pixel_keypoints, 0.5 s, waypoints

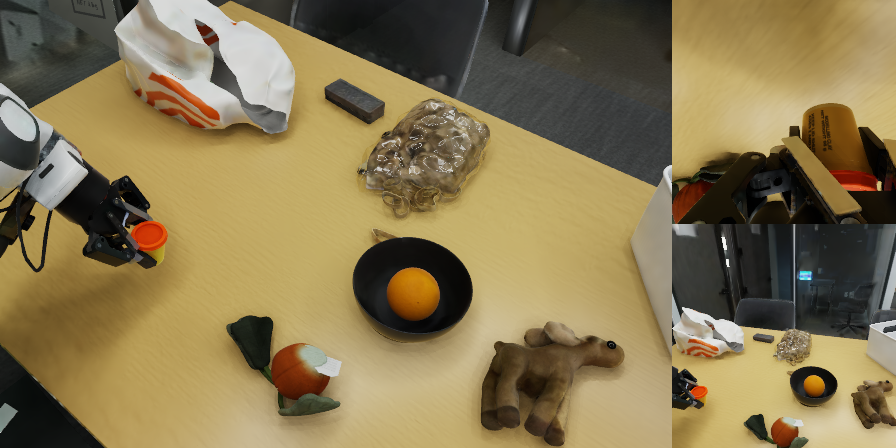R -272 36 846, 51 58 63, 5 -76 65, 46. Camera 735, 1 -66 -75

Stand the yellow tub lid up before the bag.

R255489525320567531325546500
